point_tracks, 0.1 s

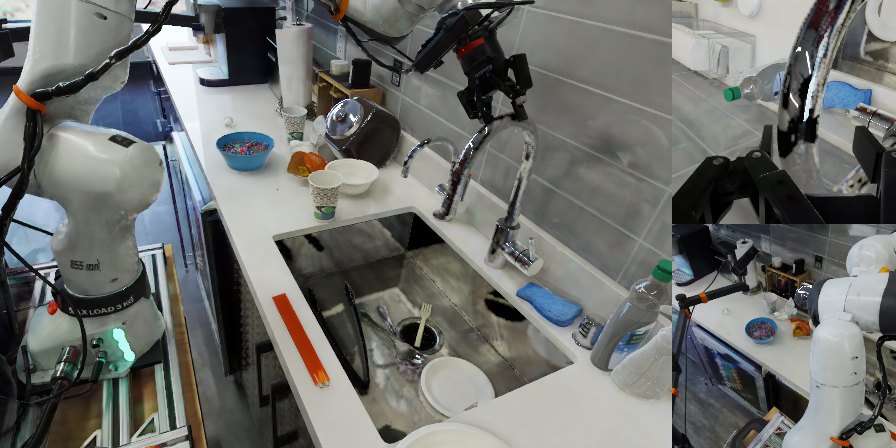R 301 -176 766, 34 94 -5, -43 21 88, 61. Camera 798, 6 -82 -57
0: (482.8, 61.5, 0.772)
1: (526.0, 114.4, 0.730)
2: (490.1, 133.1, 0.801)

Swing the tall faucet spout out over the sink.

0: (484.7, 59.3, 0.762)
1: (527.1, 112.8, 0.718)
2: (491.5, 132.0, 0.790)
